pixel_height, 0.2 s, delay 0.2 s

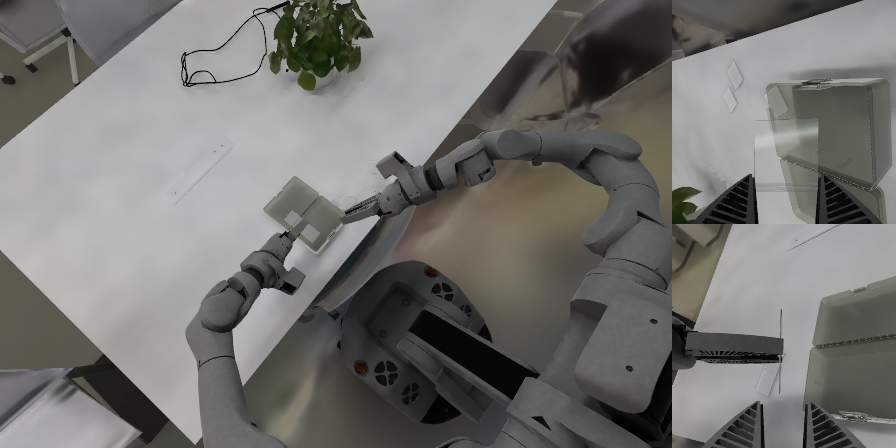R 35 876 289, -77 62 -16, 36 62 70, 30. L -97 942 274, 35 65 67, -53 73 -43, 46. Camera 1093, 0 96 29, 100 0 0

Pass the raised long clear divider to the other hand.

R330219194501501502499 L299226156506503502496
